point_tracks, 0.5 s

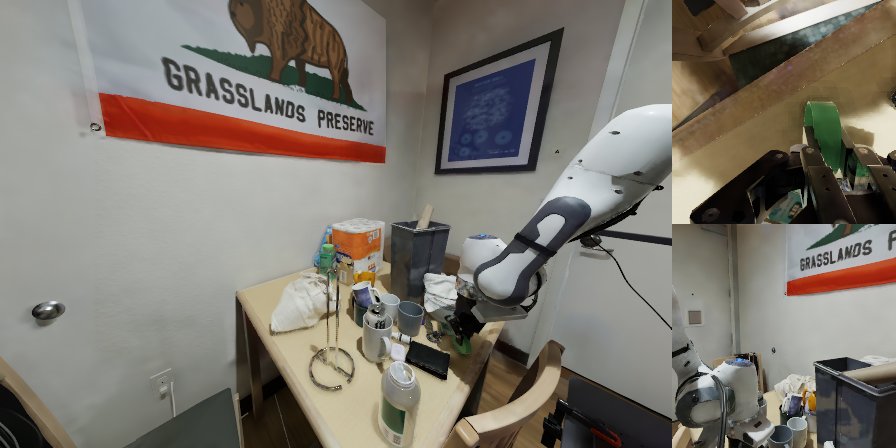R 405 372 618, -2 98 21, -99 1 -14, 18. Camera 533, 1 -98 -21
0: (468.7, 306.9, 0.593)
1: (467.9, 339.6, 0.621)
2: (457.2, 340.7, 0.616)

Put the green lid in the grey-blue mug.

0: (458.6, 271.4, 0.593)
1: (456.5, 305.8, 0.620)
2: (449.5, 306.4, 0.617)
